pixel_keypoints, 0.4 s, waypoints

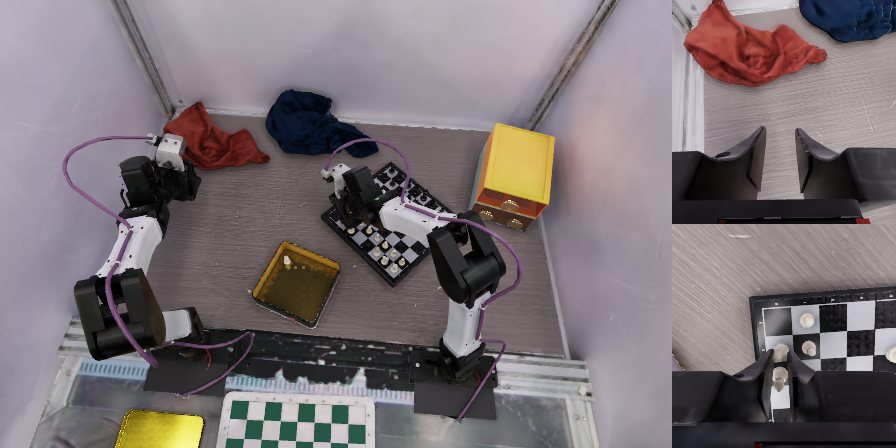R 24 -18 1094, -40 -5 91, 78 -54 31, 16. L -359 -116 1009, 20 -57 80, 97 21 -10, 32. Camera 991, 1 -49 -87

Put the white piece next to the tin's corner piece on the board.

R530493500506492502511487498 L331469500365434500348428500
